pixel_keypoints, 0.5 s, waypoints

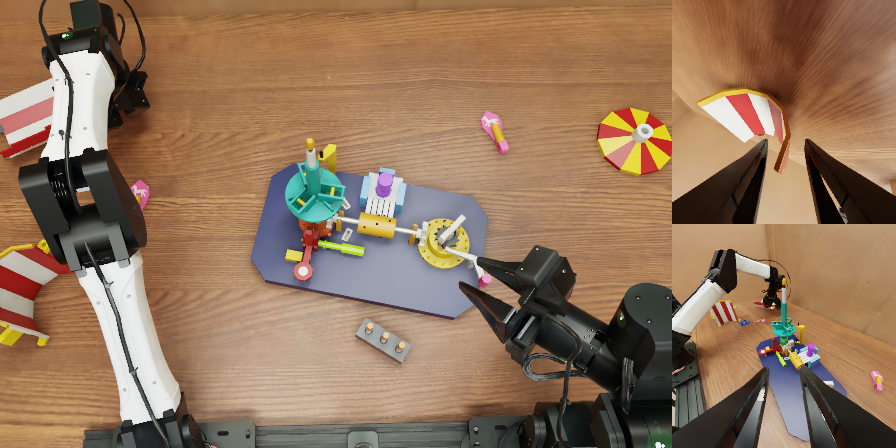R 161 61 648, -74 -47 49, 64 -73 26, 33. L -430 -169 941, -59 24 77, 42 90 4, 39. Camera 886, 0 -33 -94

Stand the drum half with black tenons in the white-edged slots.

R738669499626608499654553501 L260303497248369498234325498
